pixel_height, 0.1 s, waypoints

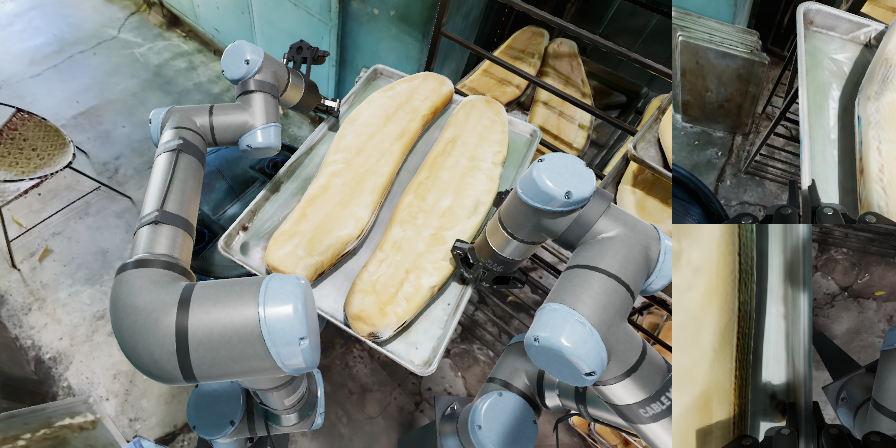R 261 694 302, -3 100 1, 85 3 -52, 12. L 2 692 731, 53 75 39, 81 -32 -49, 8. Camera 1063, 1 85 52, 100 -1 0

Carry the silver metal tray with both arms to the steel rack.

R478286368500505500488 L344113371500504500492
